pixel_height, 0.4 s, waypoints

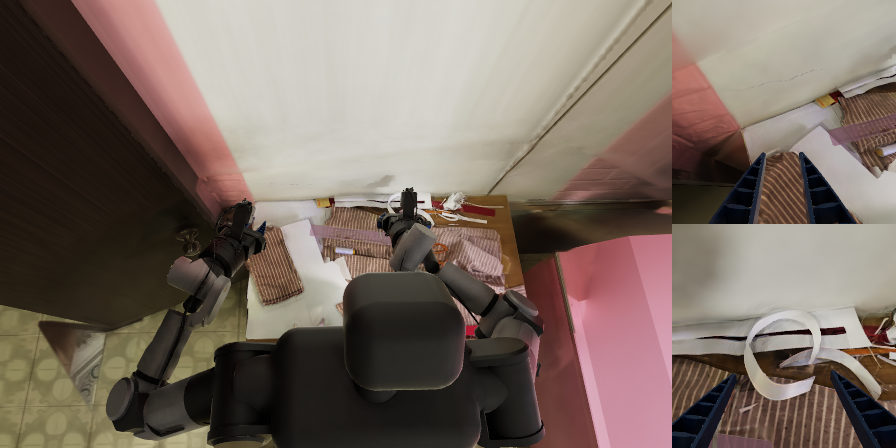R 174 1246 455, 2 78 63, 100 1 -5, 89. L -226 1116 391, 28 62 73, 93 0 -36, 29. Camera 1307, -1 94 33, 100 2 0

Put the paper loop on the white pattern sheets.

R401211034501500498499 L258223191500500500501
